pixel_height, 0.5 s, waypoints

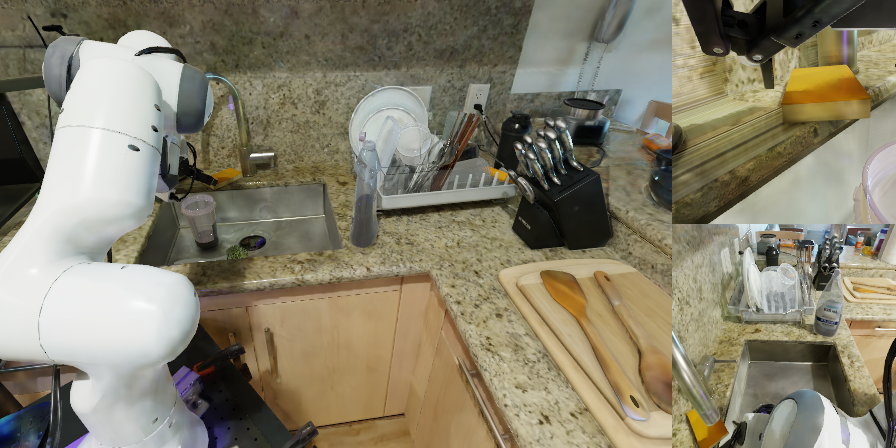R -418 548 1060, 37 67 65, 81 10 -57, 88. Camera 739, 0 57 82, 100 0 0

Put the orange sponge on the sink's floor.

R215181167501504498501
